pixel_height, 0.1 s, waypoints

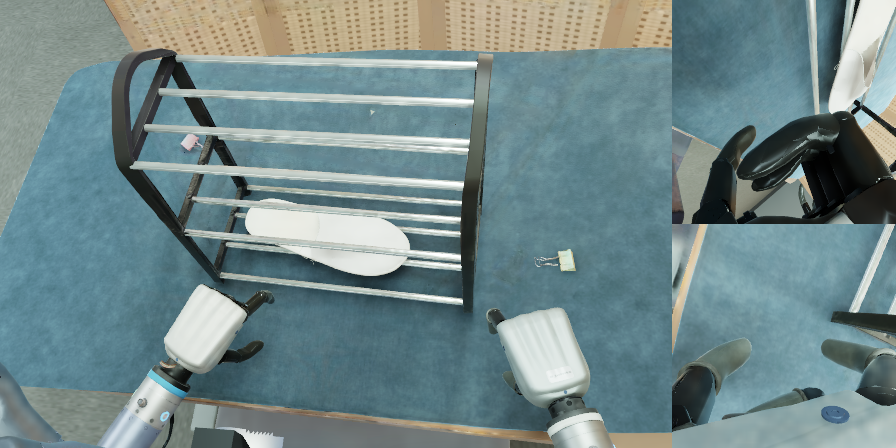R 91 796 249, -28 92 27, -20 -34 92, 49, tips 8 98 122, 0 142 141, -12 84 85, -29 82 72, -45 83 62. L -247 802 315, 60 75 27, 36 -56 74, 59, tips -4 84 129, 7 133 147, 21 81 96, 34 87 76, 51 86 67. Camera 893, -14 85 50, 99 17 0

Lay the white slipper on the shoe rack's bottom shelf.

done
